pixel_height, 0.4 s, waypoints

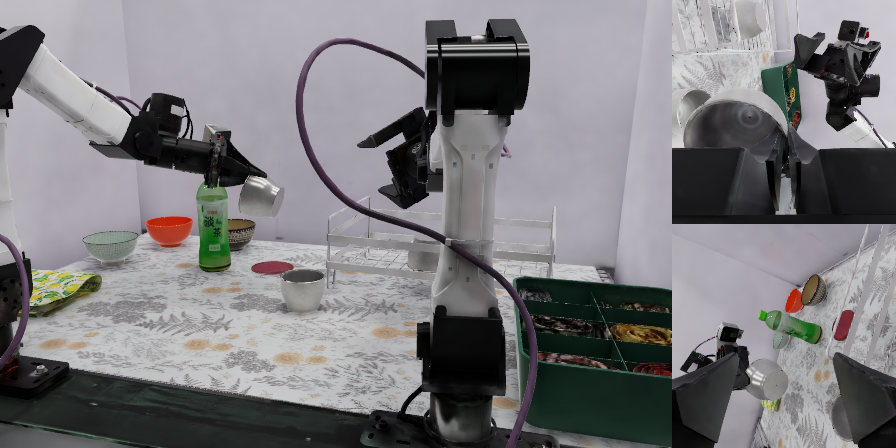R 72 129 996, -39 2 92, 42 89 16, 86. L -132 147 988, 96 20 21, 24 -95 -19, 4. Camera 374, 0 23 97, 100 0 0

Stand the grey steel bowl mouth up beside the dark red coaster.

R407186205469498467499 L252213160514502535496
